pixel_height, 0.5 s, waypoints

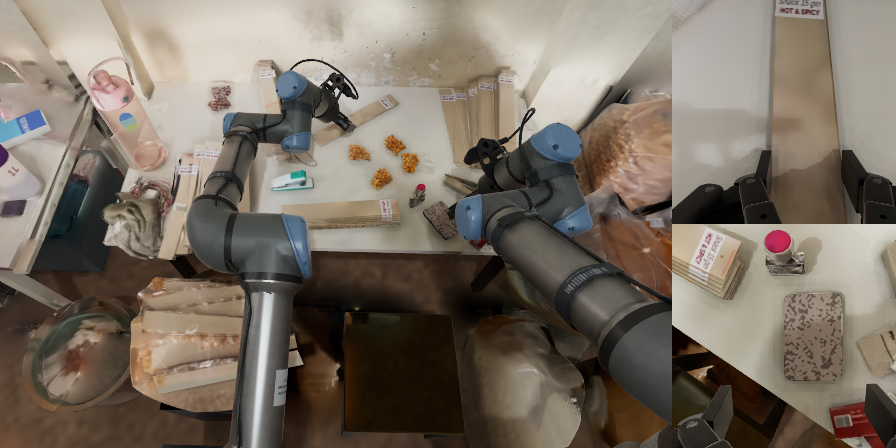R 315 827 512, -25 96 15, 84 14 52, 87. L 44 941 902, 50 79 36, 59 -1 -81, 49. Camera 958, 1 87 49, 100 -1 0

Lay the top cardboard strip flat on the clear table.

R463209131500500500501 L347124010500500500489
